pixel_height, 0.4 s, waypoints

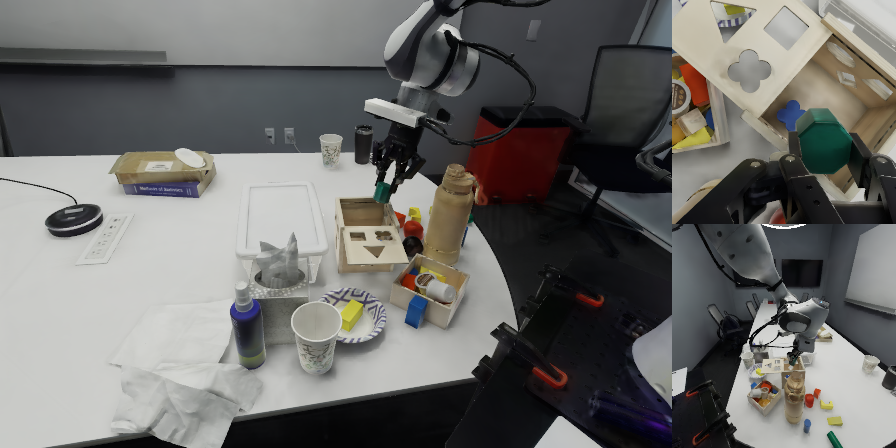R 134 395 760, -26 93 -24, -70 -1 72, 38. Camera 605, 2 56 83, 100 -4 0

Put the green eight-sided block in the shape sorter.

R377183207497492501462
